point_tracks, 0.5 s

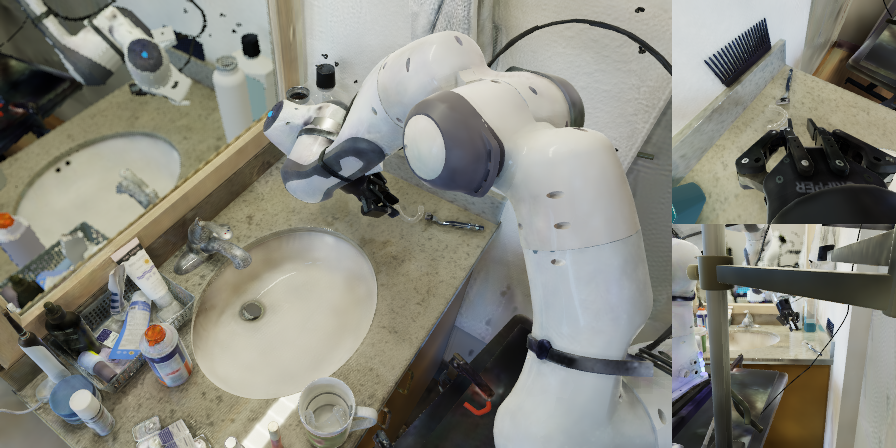R 123 -38 1151, 70 46 55, -4 79 -61, 32. Camera 942, 0 -64 -77
0: (355.1, 178.3, 1.086)
1: (392.3, 197.4, 1.167)
2: (392.9, 215.7, 1.135)

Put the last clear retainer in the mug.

0: (359.1, 179.4, 1.113)
1: (395.5, 198.2, 1.193)
2: (396.7, 215.5, 1.160)
